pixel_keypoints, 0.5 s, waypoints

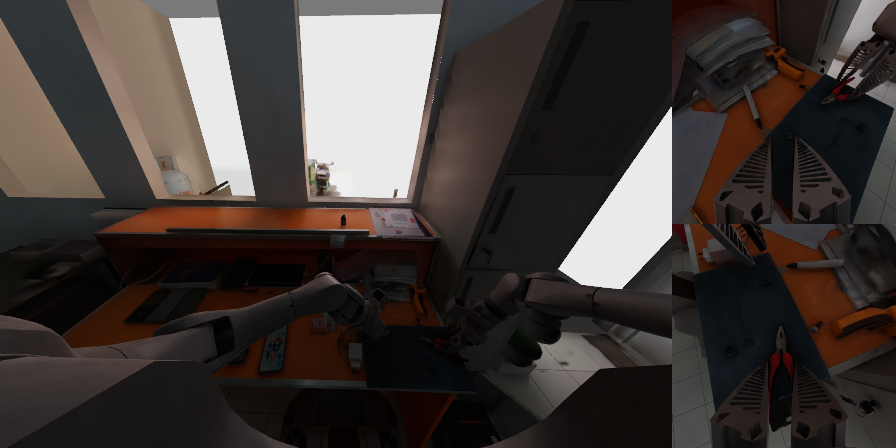R 397 438 701, -32 77 55, 37 -43 82, 42. L 170 391 717, 43 57 70, 64 35 -68, 38. Base. Camera 735, 0 -89 -46

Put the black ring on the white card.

R630653501607680527607672478 L543649518557665521547652510 B500500500
